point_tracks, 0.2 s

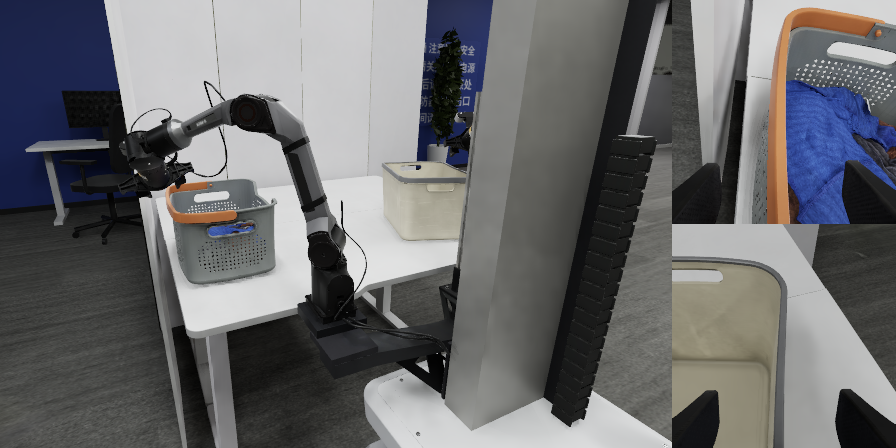R 431 -248 1351, -8 27 96, 99 -4 10, 61. L -434 -91 981, -24 25 94, 88 -36 32, 61. Camera 474, 0 -95 -32
0: (475.5, 135.0, 1.236)
1: (449.6, 152.3, 1.348)
2: (472.1, 151.7, 1.355)
10: (153.2, 169.3, 0.868)
11: (178.8, 182.5, 0.994)
12: (146.0, 193.1, 0.968)

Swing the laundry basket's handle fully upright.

0: (475.6, 135.0, 1.236)
1: (449.7, 152.3, 1.348)
2: (472.0, 151.7, 1.355)
10: (149.9, 170.9, 0.866)
11: (176.2, 182.5, 0.992)
12: (143.8, 193.2, 0.968)
